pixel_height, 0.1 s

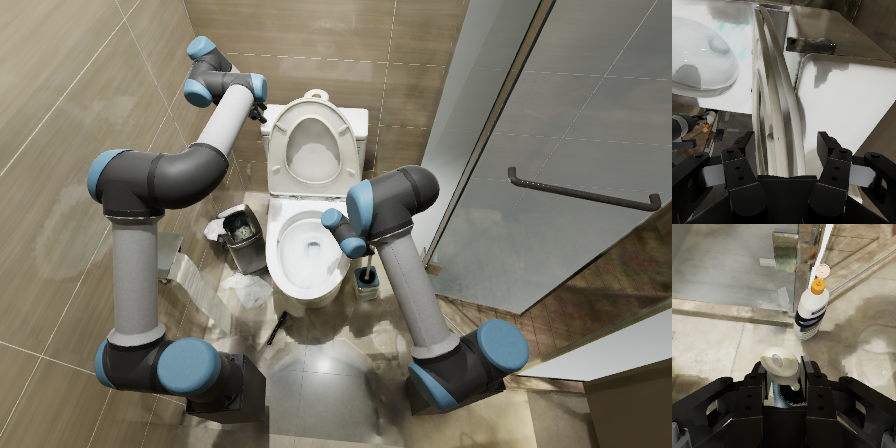R 144 1252 703, 55 83 5, 8 0 -100, 25. L -252 821 1000, 47 88 10, -10 -6 99, 56. Camera 1641, 0 84 55, 100 0 0

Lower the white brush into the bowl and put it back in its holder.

R371249386500500499475 L263113821500500500499
